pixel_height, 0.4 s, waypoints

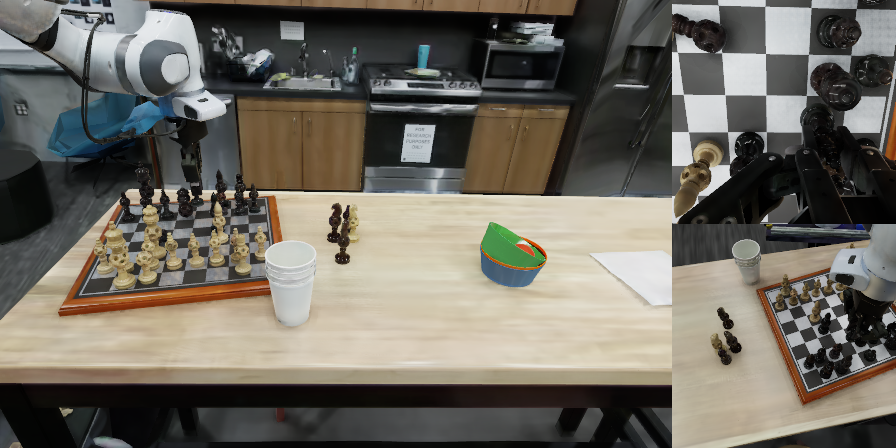R -293 385 823, -1 100 3, -21 -3 98, 22. Camera 481, 1 49 87, 100 -3 0

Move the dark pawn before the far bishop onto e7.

R201193076496501500479
